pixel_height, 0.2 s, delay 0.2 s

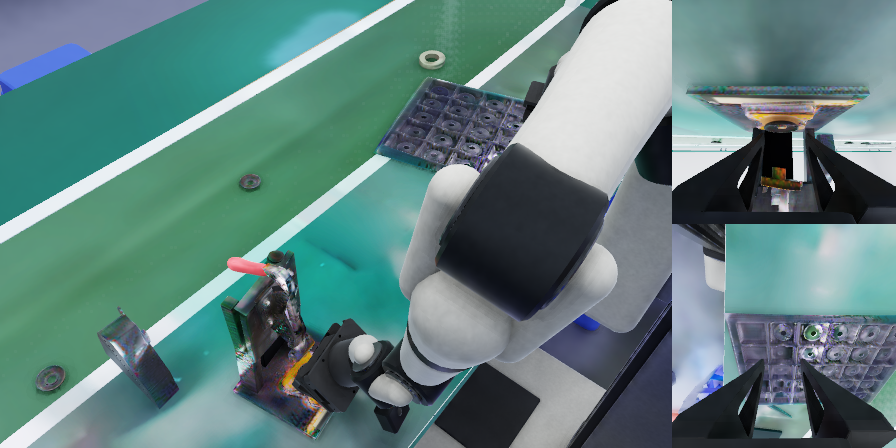R 364 647 802, -1 100 -1, -91 -1 42, 44. L -36 722 398, -55 78 31, -51 -1 -86, 49. Camera 762, 0 73 68, 100 0 0

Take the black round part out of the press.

R545141115500500500499 L311373031501501499501
